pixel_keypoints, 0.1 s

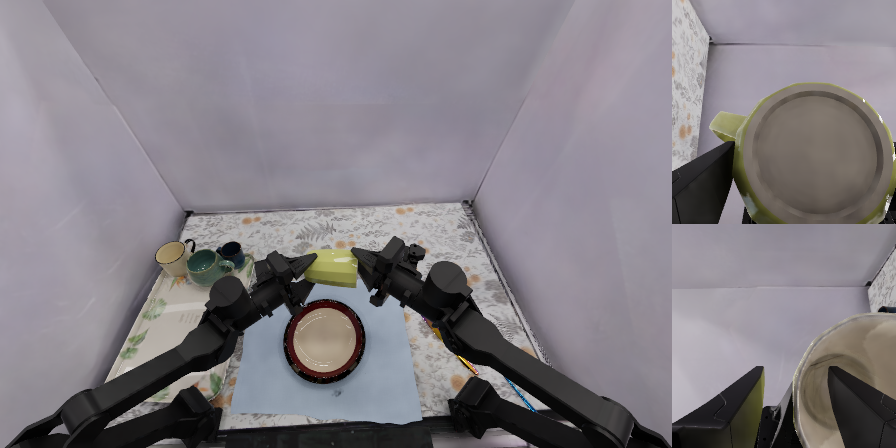R 42 70 574, -79 -46 41, 2 65 76, 32. L -49 99 609, 79 -47 38, -3 -66 -75, 69. Camera 797, -2 -66 -75

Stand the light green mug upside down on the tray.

R574596498524540503523558495 L431612500477557526479574476
